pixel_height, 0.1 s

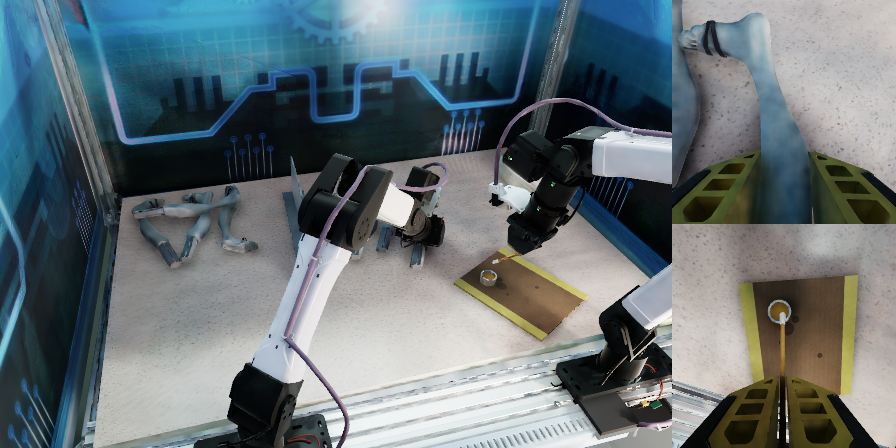R 353 623 754, -11 97 20, 78 -4 62, 3. L 209 724 924, 37 70 61, 90 -13 -41, 30. Camera 751, 0 60 80, 100 -1 0

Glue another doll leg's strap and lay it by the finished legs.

R519250126498503504497 L428236019503500499470
